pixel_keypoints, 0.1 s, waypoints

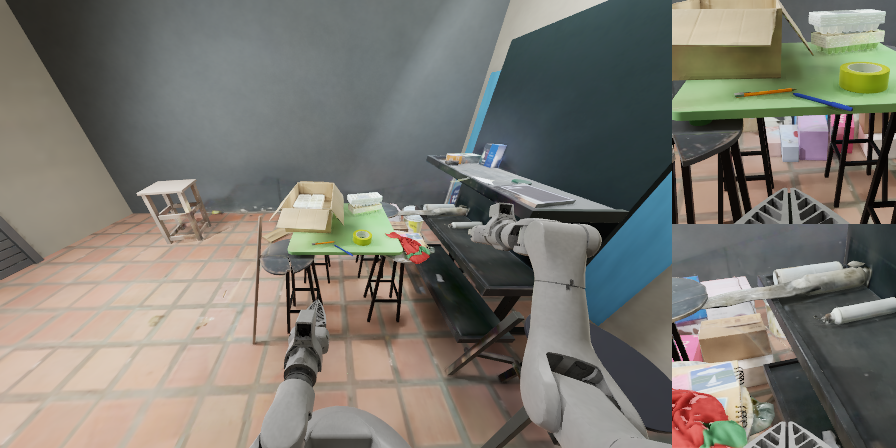R 541 34 757, 25 2 97, 96 15 -25, 0. L -61 265 625, 5 -21 98, 100 3 -5, 0. Base. Camera 664, 0 -86 -51

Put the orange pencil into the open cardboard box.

R651514500632512500638513500 L475662502484621501478620501 B510499506
